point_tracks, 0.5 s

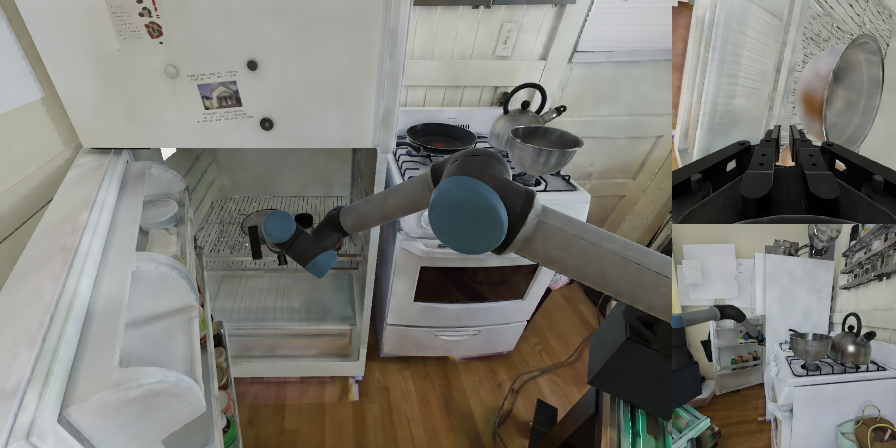R -176 77 1041, -15 26 95, -20 -95 22, 11. Camera 553, 0 -80 -59
0: (279.5, 240.6, 0.926)
1: (280.8, 253.4, 1.037)
2: (279.2, 243.9, 1.044)

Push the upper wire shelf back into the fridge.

0: (292.6, 271.6, 0.980)
1: (296.5, 270.0, 1.099)
2: (296.5, 263.7, 1.100)
